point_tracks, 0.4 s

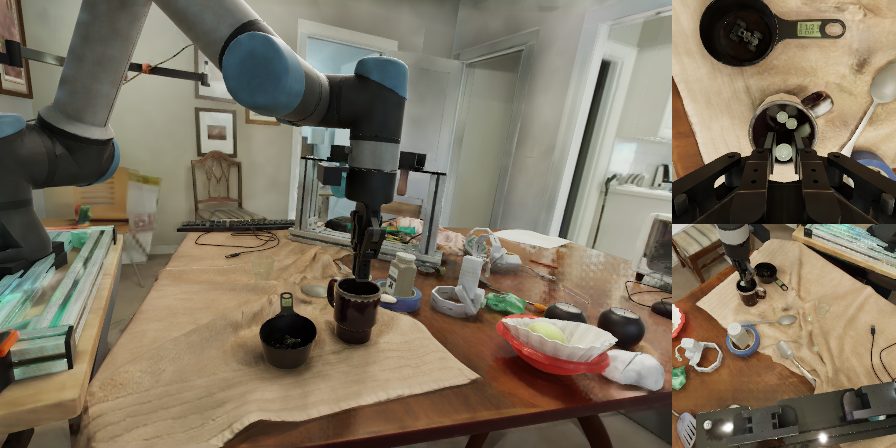R 40 68 529, -9 97 22, -15 -23 96, 16. Camera 302, 9 -97 -22
0: (369.4, 192.0, 0.503)
1: (363.9, 270.7, 0.511)
2: (358.8, 262.7, 0.546)

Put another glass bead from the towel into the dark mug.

0: (367.0, 211.6, 0.509)
1: (361.5, 289.0, 0.518)
2: (356.7, 280.0, 0.552)
